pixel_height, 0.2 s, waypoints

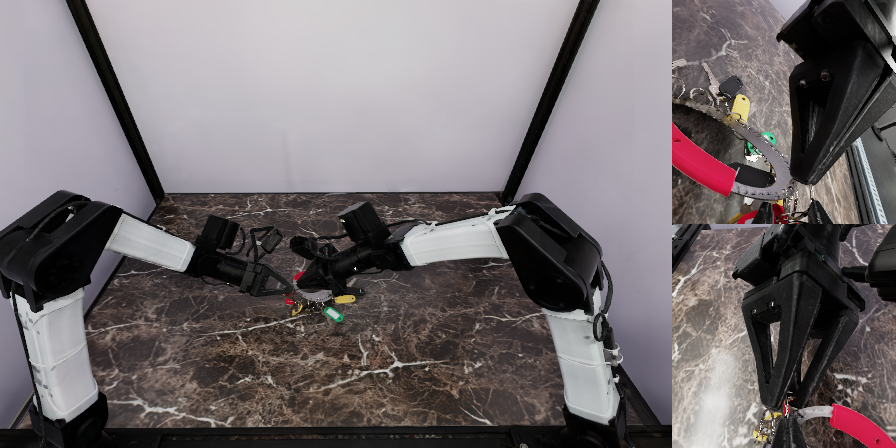R -71 564 462, -86 51 -6, -3 5 100, 2. L -106 578 460, 95 28 -16, 10 -72 -69, 19. Camera 656, 0 65 76, 100 0 0

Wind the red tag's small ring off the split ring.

R302283094499499501498 L286288081497501499499
